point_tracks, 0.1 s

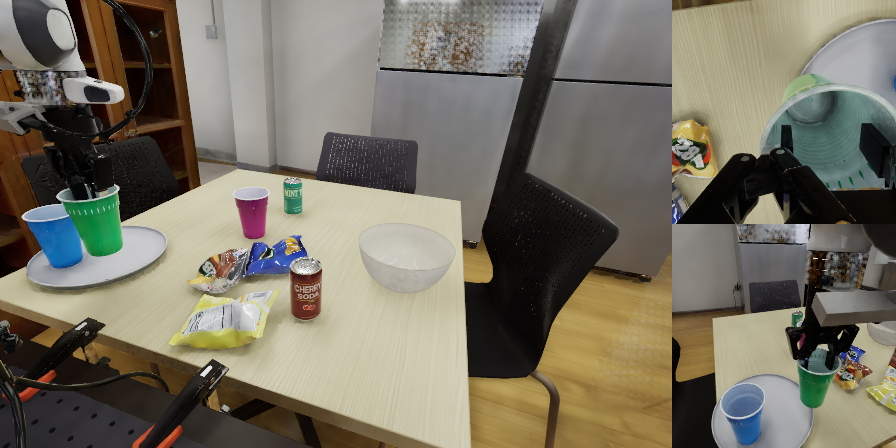R -442 -41 600, -4 89 45, -91 -22 35, 53. Camera 420, 4 -90 -43
0: (70.3, 134.1, 0.546)
1: (105.1, 205.4, 0.587)
2: (79.0, 197.6, 0.613)

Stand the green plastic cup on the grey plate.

0: (66.7, 117.0, 0.573)
1: (99.2, 186.6, 0.611)
2: (74.9, 180.2, 0.638)
